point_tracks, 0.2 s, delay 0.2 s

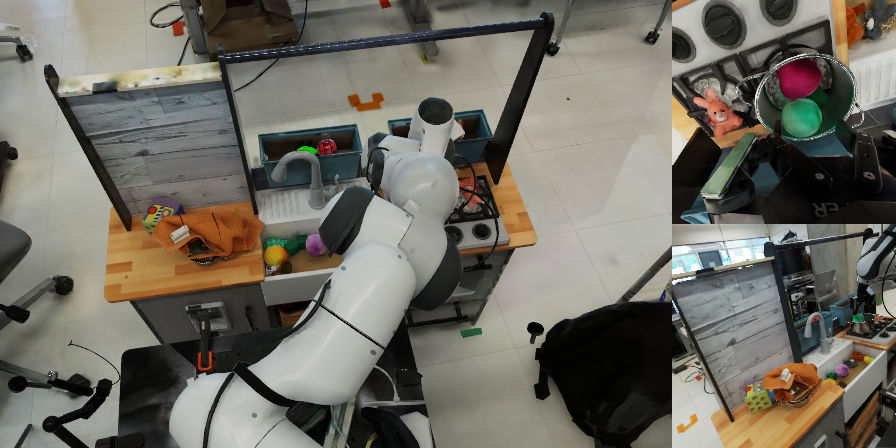R 210 -123 1435, 4 30 95, -99 -14 9, 69. Camera 1271, 0 -54 -84
0: (423.4, 156.5, 1.321)
1: (435.8, 178.3, 1.432)
2: (401.1, 173.5, 1.439)

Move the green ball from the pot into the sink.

0: (422.3, 162.6, 1.363)
1: (435.5, 184.2, 1.471)
2: (401.8, 177.5, 1.483)
